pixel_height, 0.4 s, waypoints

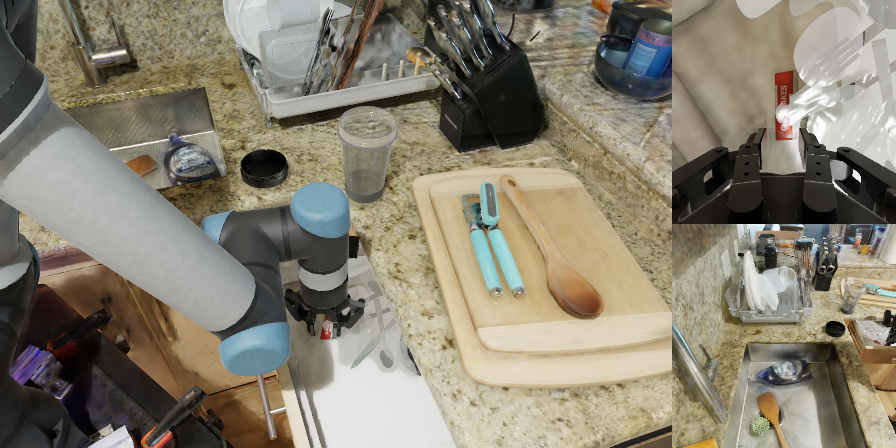R -20 708 439, 0 100 0, 99 0 -16, 30. Camera 782, 0 72 70, 100 0 0

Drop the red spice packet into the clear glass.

R326330062500501499499
